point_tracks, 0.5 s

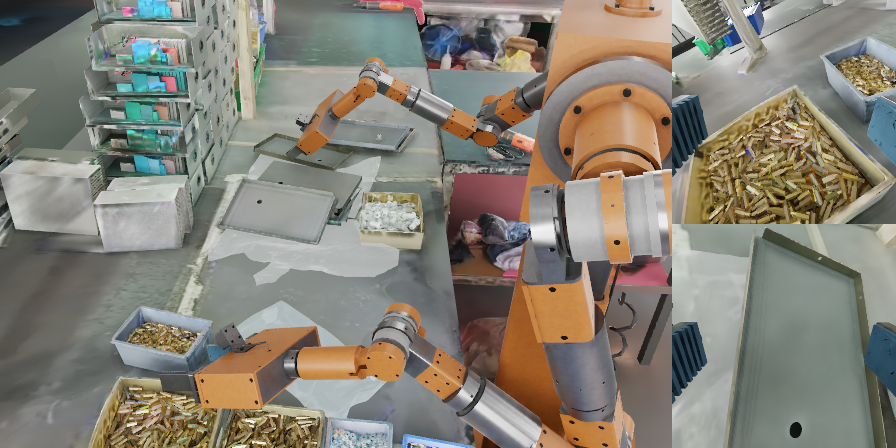R -97 -216 1566, -58 31 75, 34 -75 57, 87. L -195 196 823, -88 13 46, 44 -19 88, 88. Camera 760, 0 -83 -55
0: (324.9, 121.2, 1.475)
1: (291.4, 155.5, 1.535)
2: (306.7, 128.2, 1.596)
10: (265.9, 364.5, 0.767)
11: (218.4, 351.2, 0.870)
12: (167.7, 382.8, 0.775)

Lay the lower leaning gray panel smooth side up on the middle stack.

0: (324.1, 117.8, 1.450)
1: (289.7, 152.5, 1.510)
2: (305.4, 124.7, 1.571)
10: (266.1, 364.8, 0.769)
11: (218.7, 351.6, 0.872)
12: (168.1, 383.2, 0.778)
